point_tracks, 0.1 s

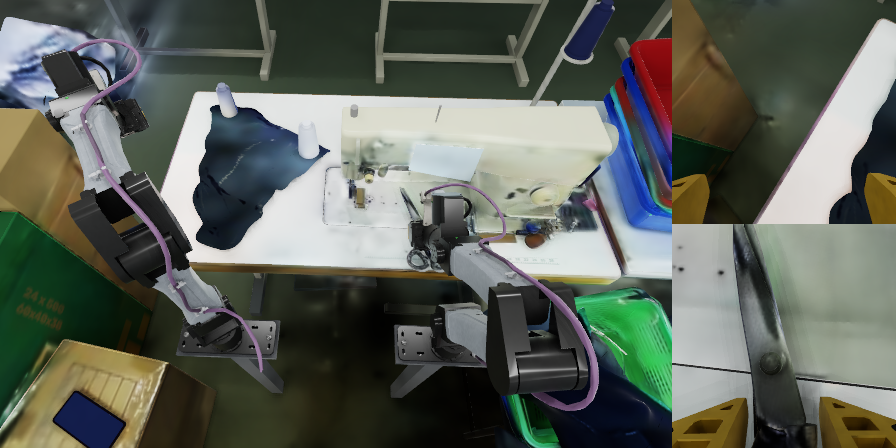R 212 12 919, -4 -16 99, 100 -6 3, 33. L -465 -205 804, -34 -14 93, 87 -43 25, 75. Camera 838, 0 -50 -86
0: (439.7, 239.2, 0.801)
1: (413.5, 229.7, 0.918)
2: (435.3, 228.4, 0.920)
10: (101.0, 120.1, 0.692)
11: (136.8, 118.1, 0.816)
12: (90.8, 134.9, 0.792)

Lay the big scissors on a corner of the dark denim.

0: (440.6, 232.5, 0.789)
1: (420.6, 220.9, 0.906)
2: (429.0, 220.4, 0.907)
10: (101.0, 120.1, 0.692)
11: (137.0, 118.1, 0.816)
12: (90.7, 134.9, 0.792)
